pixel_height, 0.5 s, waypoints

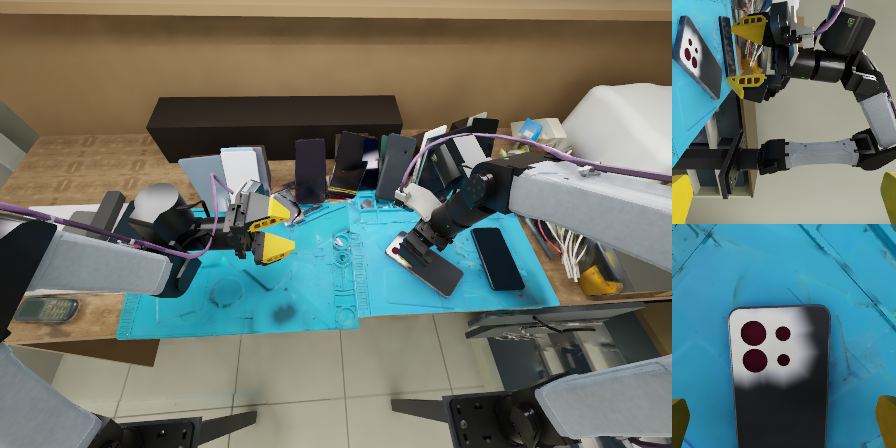R 193 492 277, -19 97 16, 65 0 76, 92. L -72 409 240, 100 0 6, 0 -100 2, 92. Camera 565, 3 85 53, 100 -4 0

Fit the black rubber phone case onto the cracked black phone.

R412239051500499499501 L286231155500499501501
